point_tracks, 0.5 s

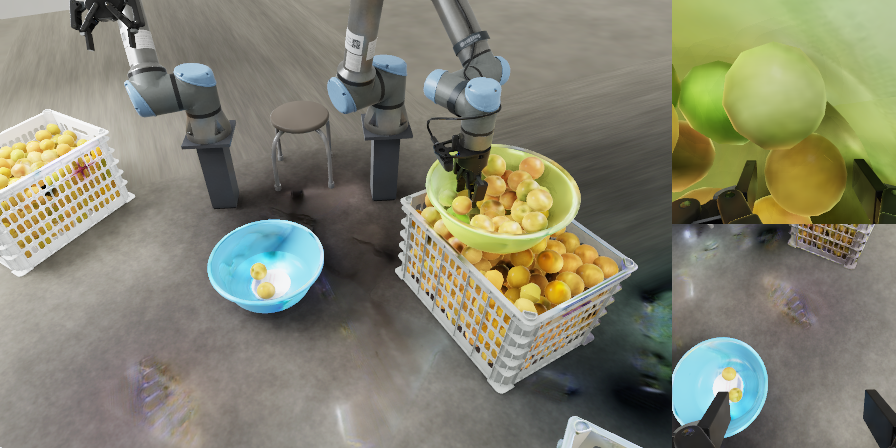R -493 -383 1006, 6 98 20, -100 6 1, 88. L 343 -70 1205, 6 72 69, -21 -67 72, 66. Camera 1114, -3 -74 -67
0: (103.2, -8.7, 0.982)
1: (136.5, 48.4, 1.005)
2: (88.0, 51.7, 1.007)
10: (472.3, 160.5, 1.122)
11: (459.3, 187.7, 1.236)
12: (472.7, 208.0, 1.175)

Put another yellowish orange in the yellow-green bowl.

10: (476.1, 142.2, 1.087)
11: (462.4, 171.8, 1.201)
12: (476.4, 192.1, 1.139)
